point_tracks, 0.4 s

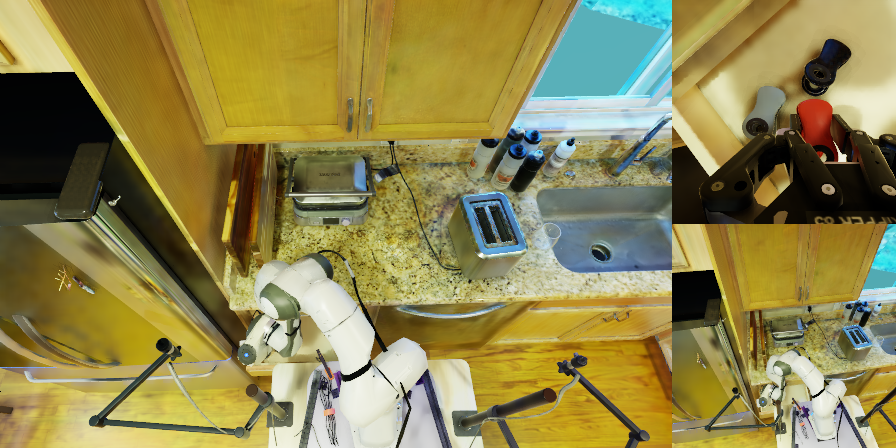R -235 470 1660, 16 13 98, 78 59 -21, 31. Camera 1414, 0 -51 -86
0: (268.8, 344.2, 1.542)
1: (273.6, 335.6, 1.665)
2: (283.0, 343.7, 1.654)

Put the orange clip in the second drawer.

0: (270.4, 345.2, 1.565)
1: (276.6, 340.0, 1.685)
2: (281.1, 343.9, 1.680)
